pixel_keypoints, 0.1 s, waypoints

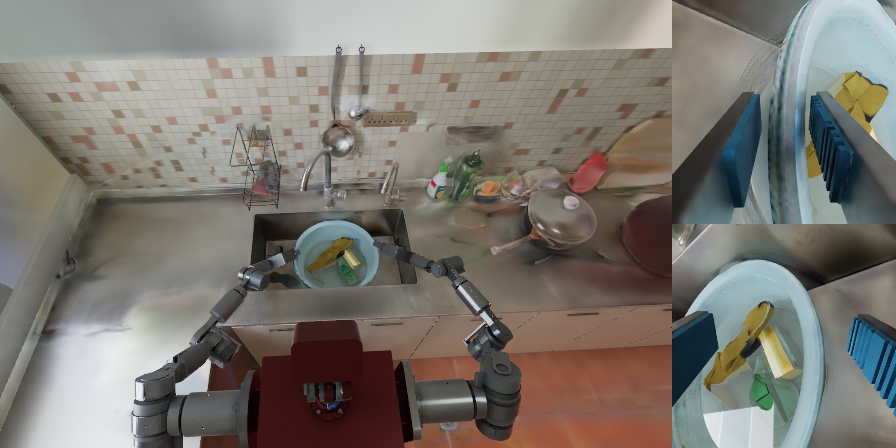R 190 89 1397, -47 -20 86, 80 30 51, 74. L -174 126 1465, 46 -16 87, 80 -35 -49, 27. Camera 1413, 1 -56 -83

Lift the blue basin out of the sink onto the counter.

R567546501540529500556538501 L440556500461543503454547498
